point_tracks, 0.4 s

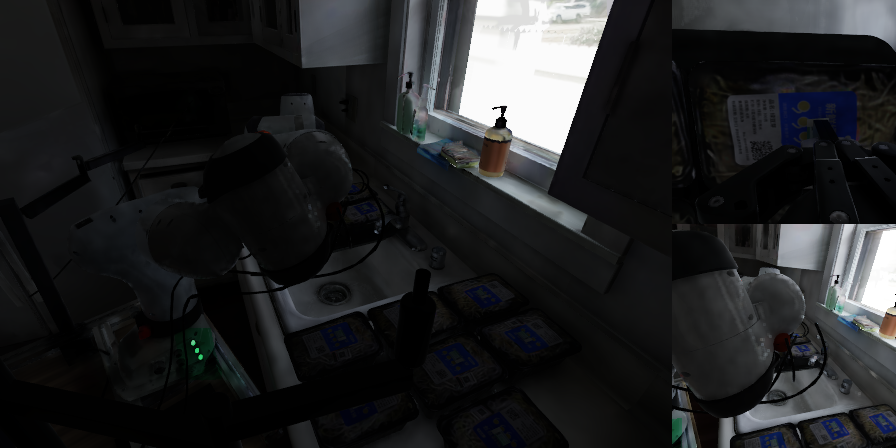R -97 -22 1064, 0 84 54, -91 22 -35, 0. Camera 673, 0 -85 -53
0: (300.7, 178.9, 1.000)
1: (306.0, 215.7, 1.068)
2: (299.5, 217.2, 1.061)

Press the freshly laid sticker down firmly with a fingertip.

0: (301.1, 182.7, 1.007)
1: (306.1, 219.2, 1.074)
2: (299.6, 220.6, 1.067)
